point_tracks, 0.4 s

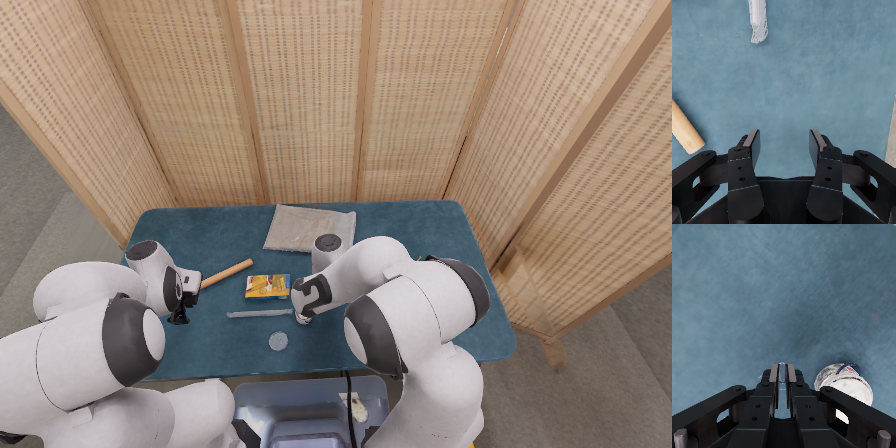R -28 257 1123, -2 64 77, -74 50 -44, 6. L -459 271 1048, -2 64 77, 6 77 -64, 44. Camera 1098, 2 -64 -77
0: (327.7, 283.5, 1.031)
1: (330.5, 299.6, 1.129)
2: (324.5, 304.4, 1.117)
10: (173.0, 293.0, 0.956)
11: (184.4, 321.9, 1.028)
12: (188.9, 302.6, 1.068)

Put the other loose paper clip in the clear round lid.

0: (312.9, 287.3, 0.987)
1: (316.5, 304.4, 1.083)
2: (311.5, 308.3, 1.074)
10: (172.9, 293.0, 0.956)
11: (184.3, 321.9, 1.028)
12: (188.8, 302.6, 1.068)
